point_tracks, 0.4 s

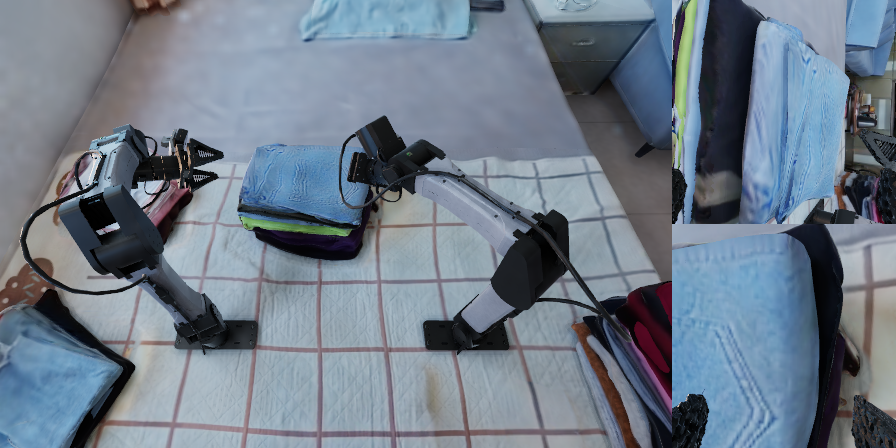R 77 -125 799, -19 -11 98, 96 19 21, 73. L -307 -148 819, 82 -14 55, 45 -43 -78, 94. Camera 848, -2 -48 -88
0: (383.1, 171.1, 0.682)
1: (349.2, 169.5, 0.789)
2: (384.5, 177.7, 0.808)
10: (162.9, 168.2, 0.753)
11: (219.2, 152.5, 0.774)
12: (212.3, 178.1, 0.863)

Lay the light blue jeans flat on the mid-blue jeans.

0: (382.1, 170.8, 0.685)
1: (350.1, 168.2, 0.794)
2: (384.9, 176.7, 0.811)
10: (163.4, 172.5, 0.777)
11: (211.6, 147.4, 0.772)
12: (216.8, 175.5, 0.870)
